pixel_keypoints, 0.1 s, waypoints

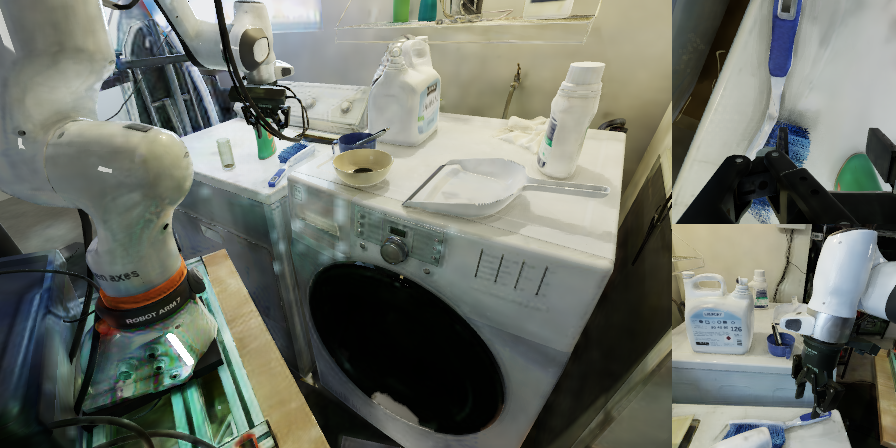R -201 -268 995, 0 72 69, -99 -10 10, 60. Camera 357, -7 -83 -56

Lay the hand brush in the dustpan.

R435309507453371491431368501
